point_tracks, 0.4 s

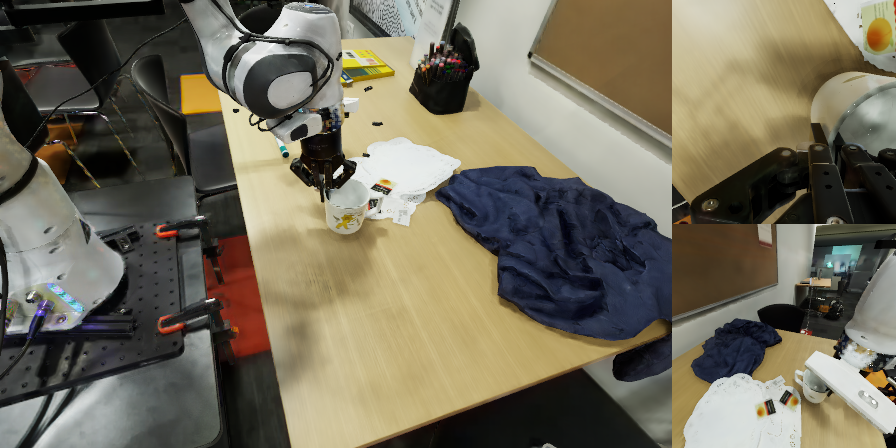R -21 -59 737, 4 70 71, 98 9 -15, 6. Camera 581, 6 -69 -72
0: (321.5, 146.2, 0.651)
1: (319.5, 195.1, 0.739)
2: (332.0, 196.1, 0.735)

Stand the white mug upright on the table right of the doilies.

0: (319.4, 139.7, 0.638)
1: (318.7, 190.3, 0.726)
2: (328.3, 191.1, 0.723)
